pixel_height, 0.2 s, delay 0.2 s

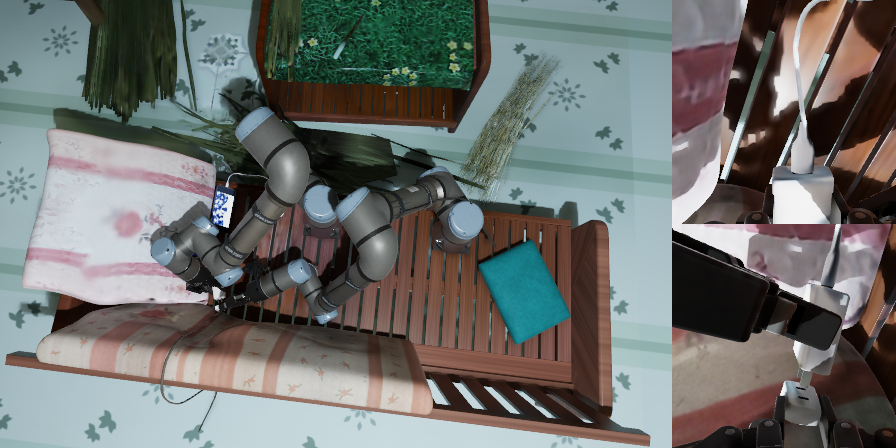R -376 1650 142, -86 36 -36, 33 93 13, 27. L -403 1655 199, 32 91 -27, 93 -26 25, 38. Camera 1750, 0 97 25, 100 0 0

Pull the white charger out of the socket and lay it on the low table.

R225307100500500500473 L217288096500500500462
